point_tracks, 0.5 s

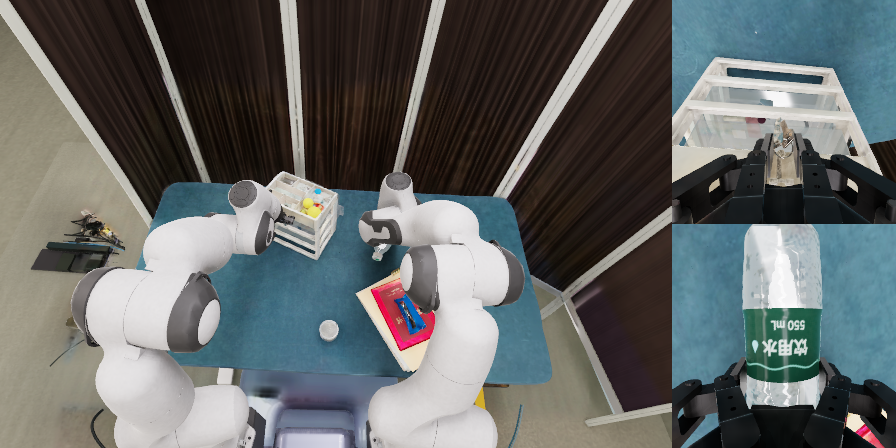R 175 24 1346, 2 43 90, 93 32 -17, 55. L -175 -17 1229, 13 16 98, -93 -31 18, 18. Camera 1229, 2 -54 -84
0: (390.1, 215.4, 1.238)
1: (376.2, 227.5, 1.352)
2: (396.9, 234.5, 1.339)
10: (269.5, 211.2, 1.112)
11: (275.5, 216.8, 1.233)
12: (286.4, 220.4, 1.226)

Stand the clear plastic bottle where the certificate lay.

0: (390.4, 216.3, 1.234)
1: (381.9, 230.4, 1.345)
2: (391.6, 233.6, 1.339)
10: (269.5, 211.2, 1.112)
11: (278.0, 217.6, 1.231)
12: (283.8, 219.6, 1.228)
